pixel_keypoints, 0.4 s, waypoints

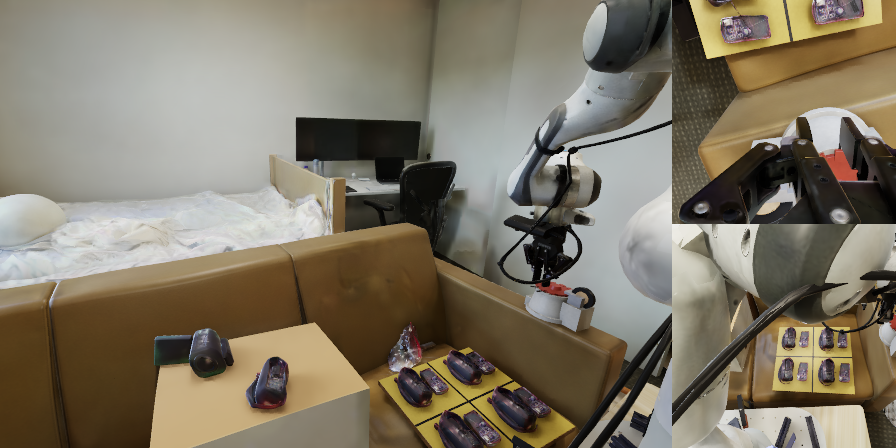R 568 155 905, -2 97 25, -24 -24 94, 25. Camera 776, 0 -96 -28

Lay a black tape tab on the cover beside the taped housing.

R708530542705593544695585534
